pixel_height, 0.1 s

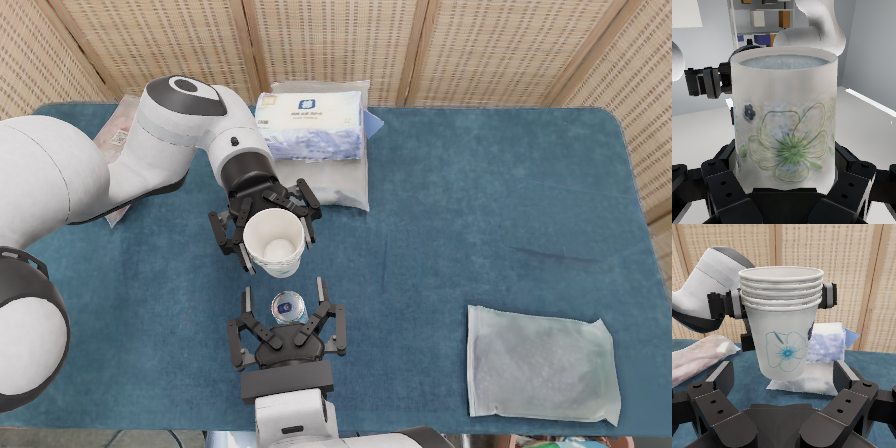R -60 574 137, -14 25 96, 99 0 15, 85. L -63 521 171, 38 -28 -88, 92 0 40, 70. Camera 862, 1 93 37, 100 -1 0

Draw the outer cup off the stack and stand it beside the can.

R282274288500500501501 L279252341500500500501
